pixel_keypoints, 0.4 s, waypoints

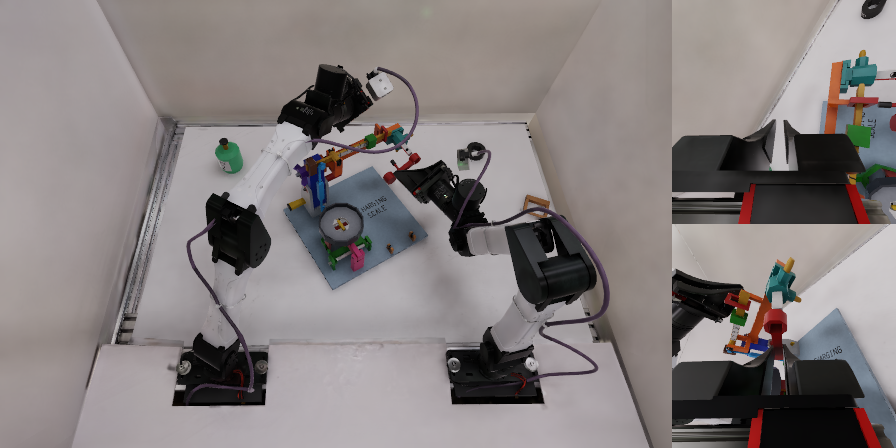R 160 -123 971, -56 -71 44, 40 23 89, 12. L 31 -277 949, 47 -40 79, 55 83 9, 15. Camera 950, -1 -50 -87

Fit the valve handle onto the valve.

R596475506563424510565428499 L488342500518340501508317500
